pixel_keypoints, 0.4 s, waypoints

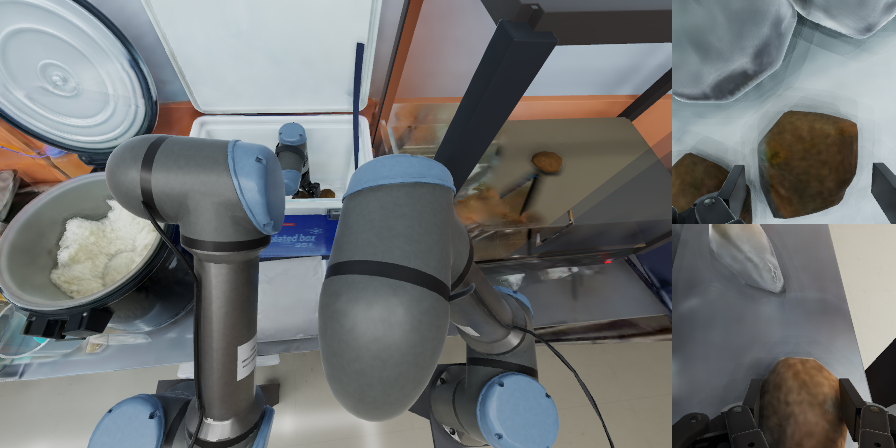R 193 302 884, 65 33 69, 5 88 -47, 54. L -126 -102 1042, -3 47 88, -92 -35 16, 81. Camera 942, 3 -47 -88

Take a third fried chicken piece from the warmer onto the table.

R540640507559621512563669501 L463429500454452500478466500
